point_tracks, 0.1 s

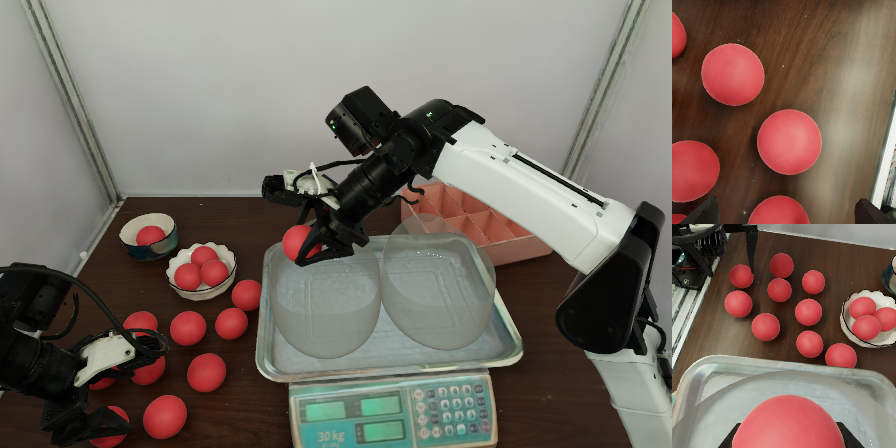R -49 31 602, -70 61 38, -18 -66 73, 49. L -292 242 587, 47 57 67, 30 62 -73, 79. Camera 657, 0 -77 -64
0: (363.1, 191.6, 0.557)
1: (304.8, 263.5, 0.577)
2: (298.6, 229.2, 0.627)
10: (42.4, 370.2, 0.506)
11: (121.4, 435.1, 0.551)
12: (126.0, 368.7, 0.623)

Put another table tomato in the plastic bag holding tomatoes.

0: (368.3, 191.8, 0.561)
1: (312.2, 264.0, 0.583)
2: (305.7, 231.4, 0.632)
10: (40.8, 371.7, 0.505)
11: (120.1, 437.2, 0.548)
12: (124.8, 370.3, 0.622)
